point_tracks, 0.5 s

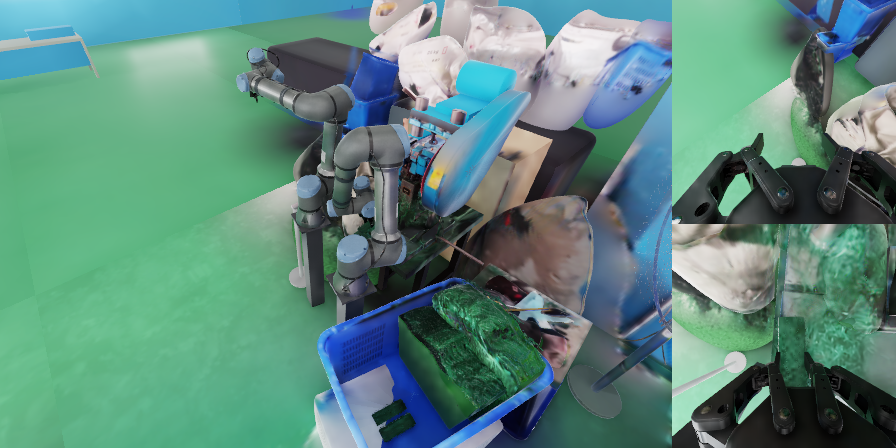R 175 -4 1723, 19 60 78, 71 46 -53, 38. L -387 -676 1796, -6 35 94, 100 -3 7, 87. Camera 1151, 0 -75 -66
0: (366.2, 208.9, 1.630)
1: (364.8, 220.8, 1.739)
2: (373.2, 225.9, 1.708)
10: (262.6, 85.2, 1.683)
11: (275.7, 101.3, 1.800)
12: (256.0, 101.4, 1.792)

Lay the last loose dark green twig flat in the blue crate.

0: (366.3, 206.8, 1.622)
1: (367.6, 220.5, 1.721)
2: (370.5, 222.3, 1.710)
10: (262.6, 85.2, 1.684)
11: (275.7, 101.4, 1.800)
12: (256.0, 101.5, 1.792)
